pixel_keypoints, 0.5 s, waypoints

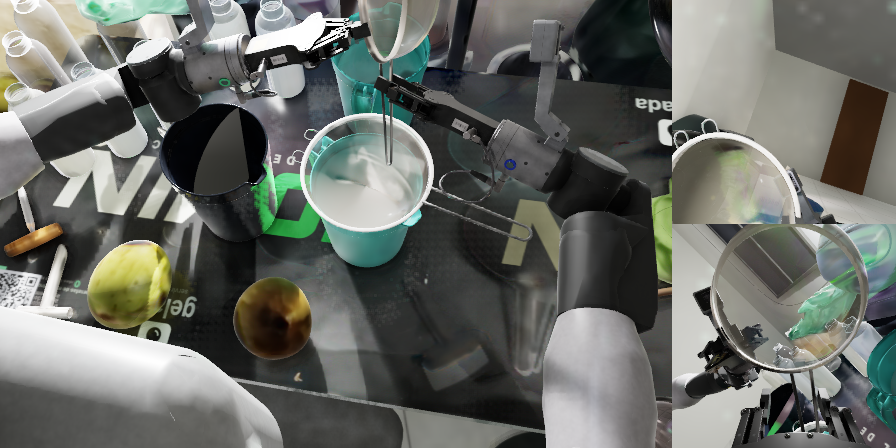R 72 -171 714, -84 -49 24, 41 -26 88, 45. L 30 -219 645, 95 -14 -29, -12 70 -71, 4. Camera 864, -6 -42 -90

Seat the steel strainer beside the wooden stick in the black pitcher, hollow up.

R667376489569313481587307500 L425237490523210495525197490
